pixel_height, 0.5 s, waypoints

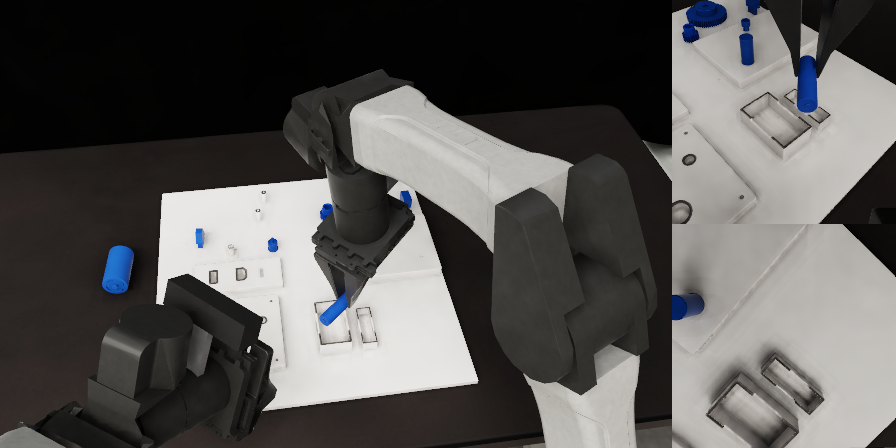R 13 601 478, 11 99 13, 78 0 -63, 12. L -83 636 378, 52 49 70, 81 -4 -58, 32. Camera 706, 0 71 70, 100 0 0

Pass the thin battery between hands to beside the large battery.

R345290120502502498488 L275344135523509486499
